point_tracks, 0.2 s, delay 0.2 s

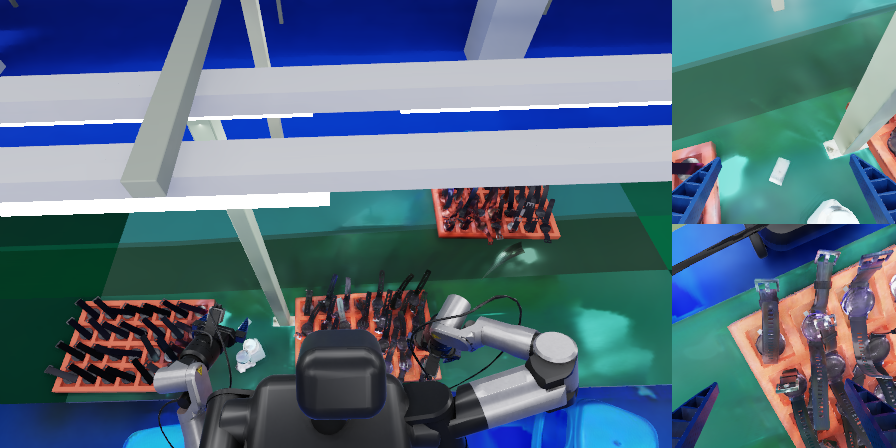R 298 418 1213, -1 61 79, -94 -28 21, 100. L -342 303 1216, 19 -33 92, 97 21 -13, 102. Camera 1409, -2 -55 -84
0: (436.7, 339.9, 1.118)
1: (447.1, 360.1, 1.201)
2: (410.3, 346.9, 1.226)
10: (211.9, 340.8, 1.105)
11: (248.1, 322.4, 1.208)
12: (212.7, 313.3, 1.223)

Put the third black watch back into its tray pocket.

0: (436.7, 339.0, 1.118)
1: (447.6, 359.2, 1.201)
2: (410.2, 345.7, 1.227)
